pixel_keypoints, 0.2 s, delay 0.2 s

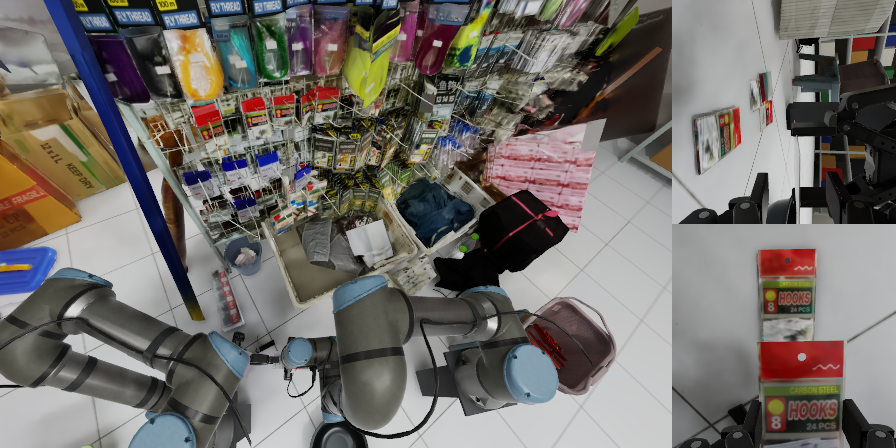R -187 531 999, -24 53 81, -1 83 -55, 59. L -232 528 993, 97 14 21, 25 -53 -81, 44. Camera 1250, 8 -54 -84

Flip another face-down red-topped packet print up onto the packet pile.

R462698515460690509458716519 L408702500441702505440704495
